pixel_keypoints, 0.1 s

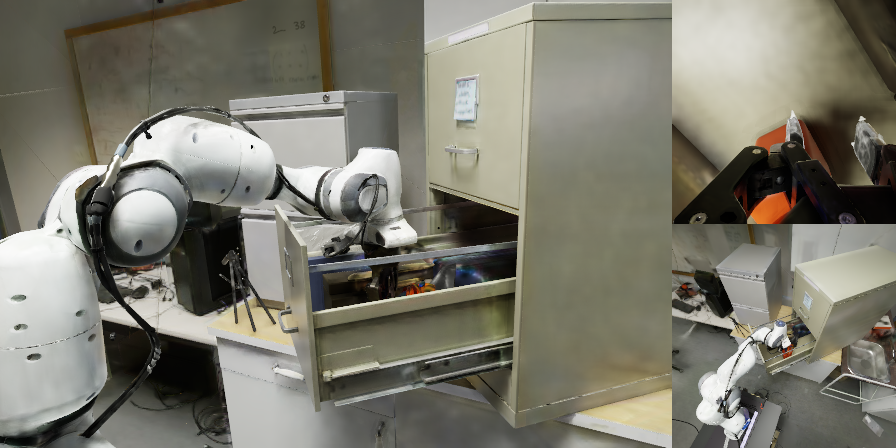R 102 190 910, 7 97 24, 40 -25 88, 40. Camera 627, -6 -97 -25

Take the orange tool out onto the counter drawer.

R550554505547645503555625508
